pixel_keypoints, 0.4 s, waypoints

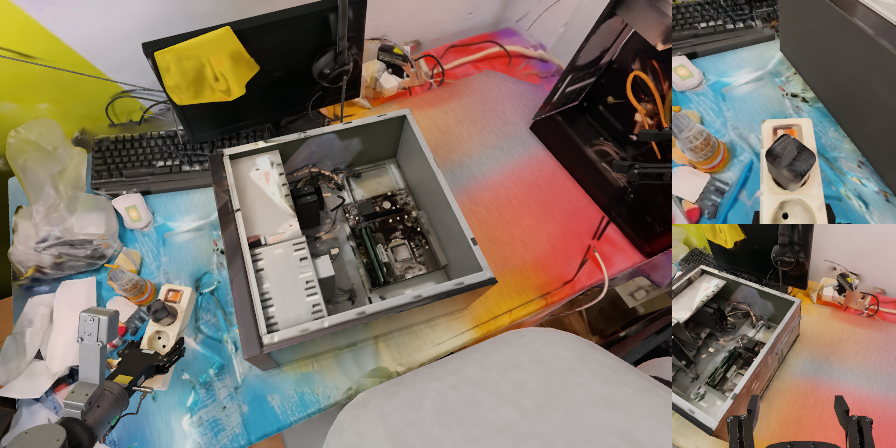R 408 -98 515, -58 -25 77, 72 -60 34, 70. L -324 219 706, 10 -27 96, 99 13 -6, 60. Camera 832, 0 -45 -89

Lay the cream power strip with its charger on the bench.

L286767520336702519317697516
